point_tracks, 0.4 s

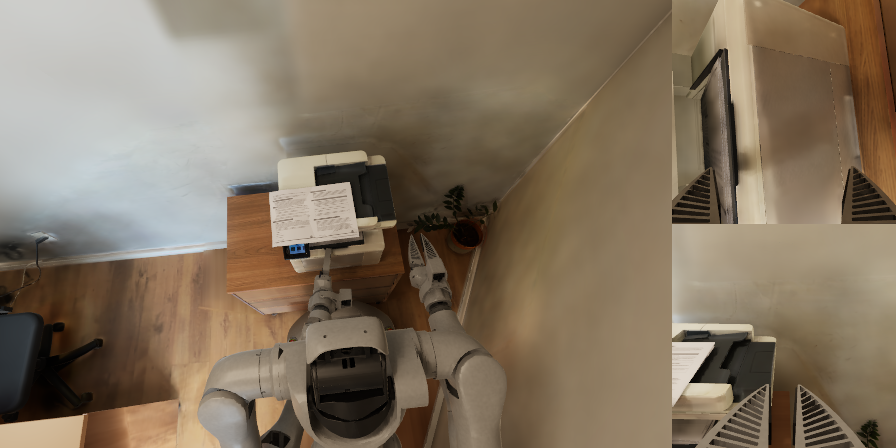R 253 48 1100, -8 -72 69, 99 -10 1, 22. L -28 152 1322, 7 -52 85, -1 85 52, 118. Camera 1465, -2 -38 -93
0: (427.3, 270.6, 1.017)
1: (410.5, 240.1, 1.099)
2: (423.9, 238.7, 1.100)
10: (325.4, 286.1, 1.220)
11: (328.6, 278.8, 1.359)
12: (328.5, 249.5, 1.286)

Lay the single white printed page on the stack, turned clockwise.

0: (427.3, 270.6, 1.017)
1: (410.1, 240.2, 1.099)
2: (424.2, 238.7, 1.100)
10: (324.8, 274.5, 1.224)
11: (327.9, 274.6, 1.361)
12: (328.3, 241.7, 1.309)
